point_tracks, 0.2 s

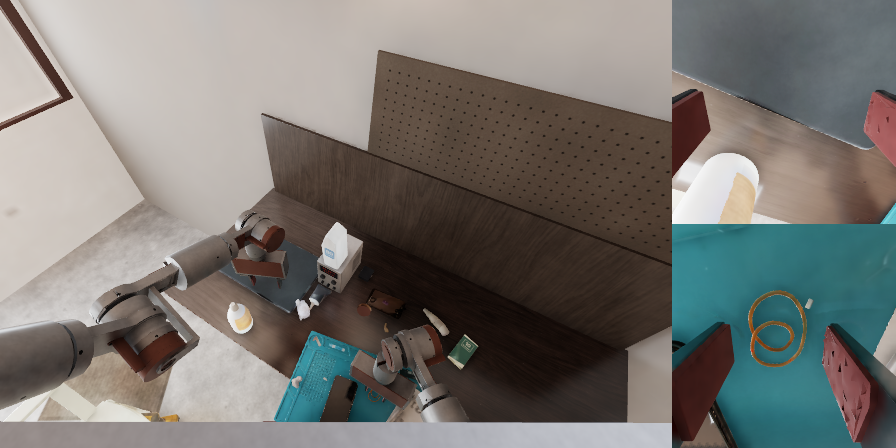R 109 453 865, -1 65 76, 85 40 -34, 45. L -219 185 1014, -1 64 77, 99 9 -7, 78. Base. Camera 981, 1 -64 -76
0: (381.6, 379.1, 0.774)
1: (365.8, 384.7, 0.876)
2: (387.3, 398.7, 0.854)
10: (260.2, 261.7, 0.921)
11: (282.0, 284.0, 1.011)
12: (251.8, 280.7, 1.017)
base: (0.000, 0.000, 0.000)

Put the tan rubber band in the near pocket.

0: (381.6, 378.7, 0.776)
1: (365.8, 384.0, 0.878)
2: (387.3, 398.2, 0.856)
